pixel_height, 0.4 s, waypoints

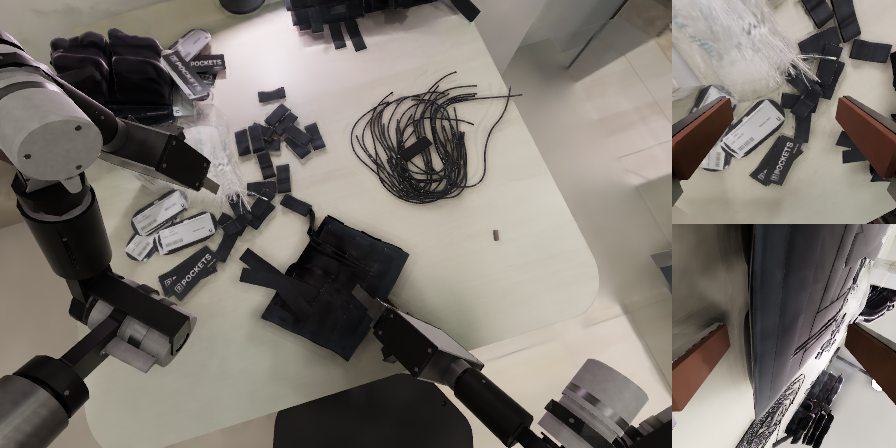R 29 594 39, -55 60 58, -61 -76 21, 73. L -253 506 216, 9 99 9, 94 -5 -34, 66. Camera 640, -6 96 27, 100 6 0

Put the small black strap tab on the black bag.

R390303073497498488501 L255164125509525496489
